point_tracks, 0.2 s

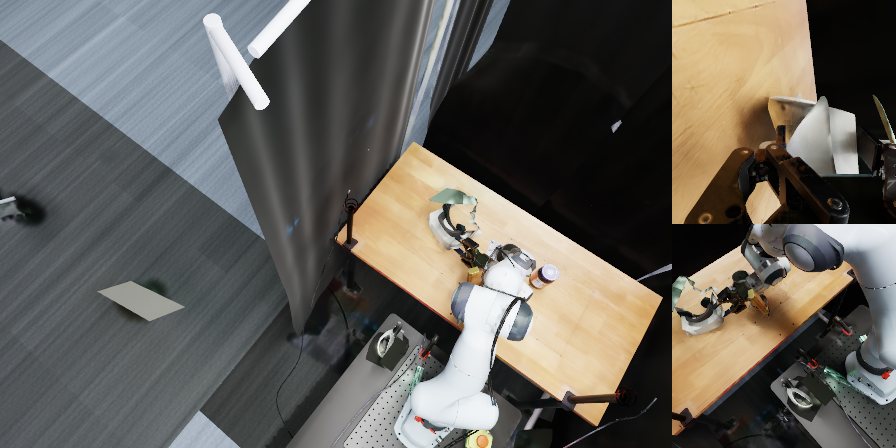R 479 77 1888, -58 -54 60, -12 -68 -73, 63. Camera 1870, 0 -38 -93
0: (479.9, 261.2, 1.815)
1: (456.1, 249.9, 1.917)
2: (457.4, 236.4, 1.858)

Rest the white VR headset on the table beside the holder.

0: (479.7, 259.7, 1.824)
1: (456.6, 243.9, 1.908)
2: (457.7, 237.3, 1.876)
